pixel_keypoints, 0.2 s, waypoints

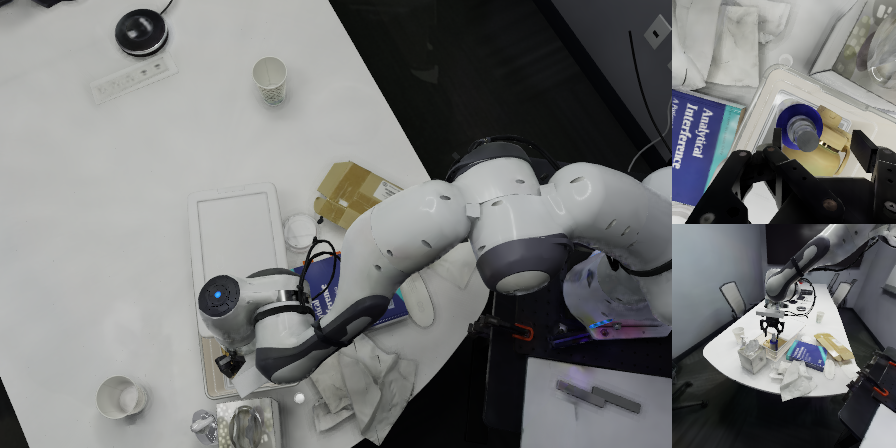R -152 273 1299, 9 48 87, -84 51 -19, 70. Camera 1483, 0 -31 -95

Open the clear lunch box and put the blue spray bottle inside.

R424660434460671439416712440
